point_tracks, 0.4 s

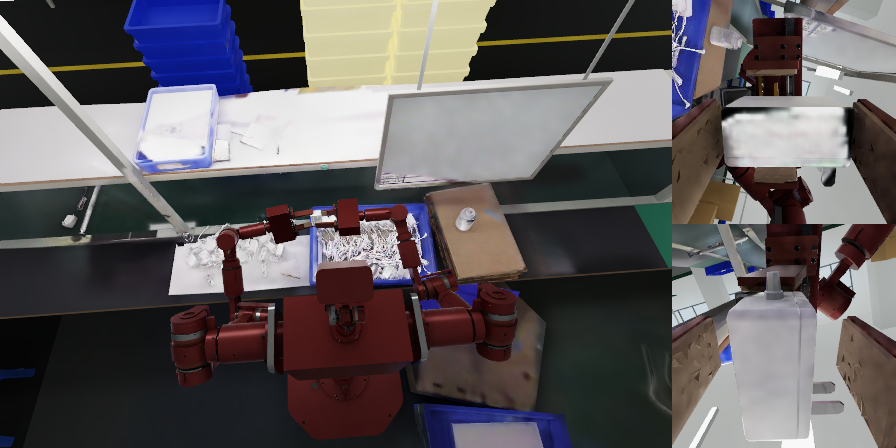R -60 -16 1231, -100 8 4, 3 71 -70, 50. L -90 -20 1229, 97 -22 10, -8 -68 -73, 52. Camera 1401, -1 -47 -88
0: (353.0, 216.6, 1.226)
1: (319.1, 212.6, 1.255)
2: (319.0, 226.5, 1.207)
10: (276.9, 225.8, 1.217)
11: (309.2, 211.2, 1.203)
12: (311.9, 225.4, 1.255)

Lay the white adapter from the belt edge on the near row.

0: (353.0, 216.5, 1.227)
1: (319.0, 217.2, 1.238)
2: (319.0, 221.2, 1.224)
10: (276.9, 225.8, 1.217)
11: (310.0, 215.3, 1.217)
12: (311.1, 221.5, 1.240)
